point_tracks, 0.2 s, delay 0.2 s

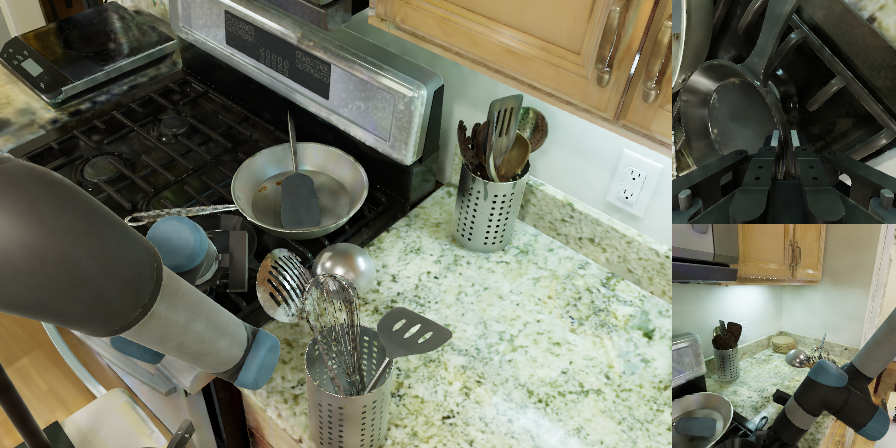R -216 91 1172, -1 23 97, 2 97 -23, 8. Camera 943, 0 -72 -70
0: (198.6, 264.7, 1.055)
1: (211.5, 269.0, 1.175)
2: (211.1, 284.9, 1.169)

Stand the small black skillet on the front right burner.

0: (199.8, 265.4, 1.062)
1: (212.2, 272.3, 1.181)
2: (211.9, 283.9, 1.176)
